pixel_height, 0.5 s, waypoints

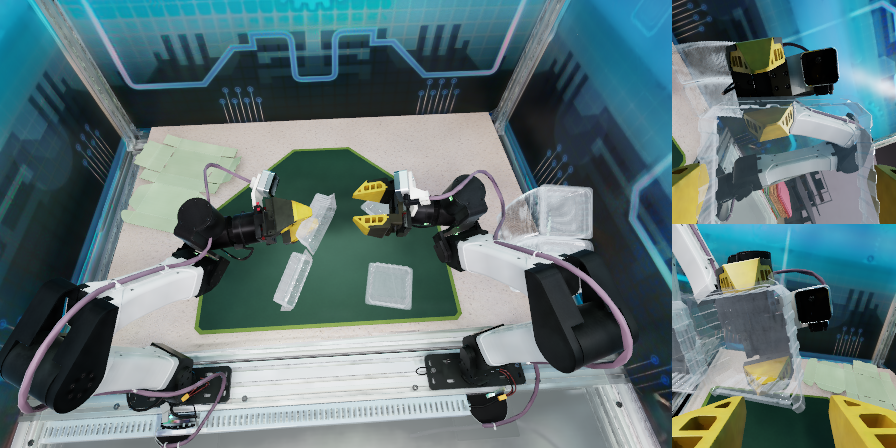R 42 556 387, -100 -9 -2, 0 -19 98, 42. L -48 552 361, 99 -12 12, -7 -93 -35, 82. Camera 824, 0 85 53, 100 0 0

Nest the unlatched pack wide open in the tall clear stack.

R354198283503507506499 L311210290481498494486
